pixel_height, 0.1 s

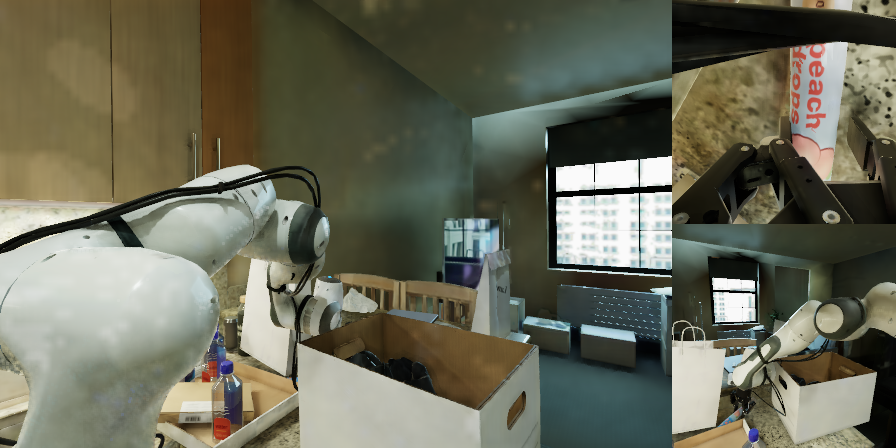R -49 492 1039, -8 97 22, -4 22 -98, 45. Camera 510, 0 0 100, 100 1 0

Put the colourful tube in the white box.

R323383016500500500501
